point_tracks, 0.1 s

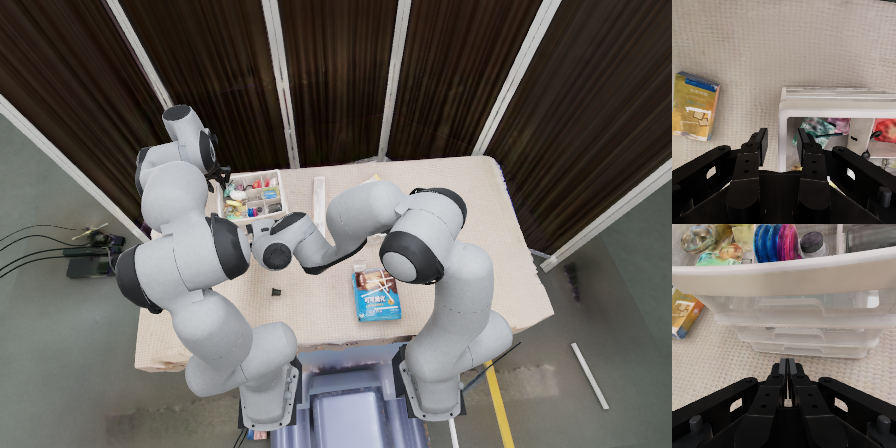R -250 65 1205, -33 -4 94, 93 -17 31, 1. L -389 -121 1197, 2 48 88, 98 -17 7, 30. Camera 1226, -2 -48 -88
0: (265.2, 247.6, 1.092)
1: (256.7, 244.4, 1.202)
2: (263.2, 243.2, 1.208)
10: (204.6, 164.0, 1.091)
11: (224.5, 185.6, 1.198)
12: (209.1, 188.0, 1.195)

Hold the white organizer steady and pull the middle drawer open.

0: (265.2, 247.6, 1.092)
1: (256.9, 244.4, 1.202)
2: (263.1, 243.2, 1.208)
10: (204.7, 164.0, 1.091)
11: (224.7, 185.5, 1.199)
12: (209.2, 188.0, 1.195)
